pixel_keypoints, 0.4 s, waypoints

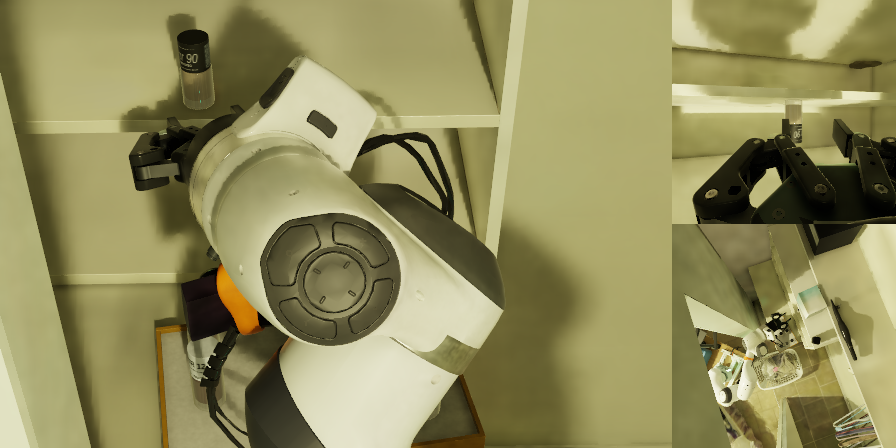R -102 -78 832, -30 -32 90, -95 21 -24, 47. Camera 1504, -1 -77 -63

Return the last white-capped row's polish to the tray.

R389303554406250548323270549
